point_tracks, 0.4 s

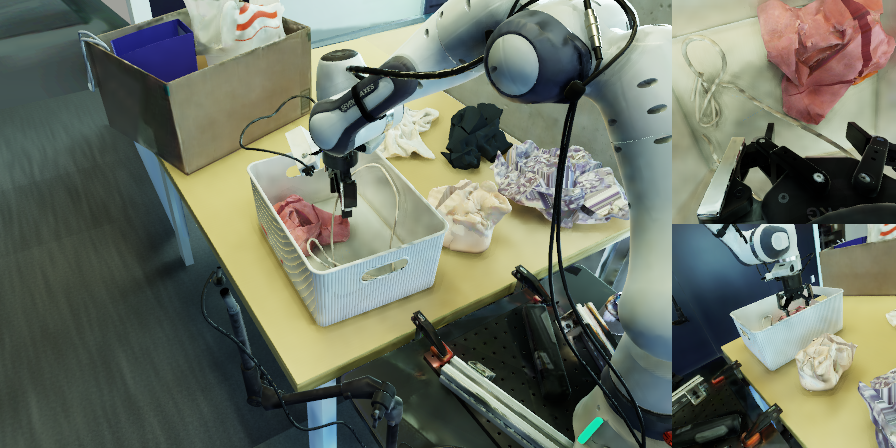R 10 -42 1257, 1 77 64, -26 -62 74, 88. Camera 878, 0 -76 -65
0: (340.6, 158.5, 1.180)
1: (347.5, 219.8, 1.218)
2: (334.2, 190.4, 1.297)

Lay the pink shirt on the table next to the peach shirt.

0: (338.9, 183.1, 1.228)
1: (345.7, 241.3, 1.265)
2: (332.6, 211.5, 1.345)
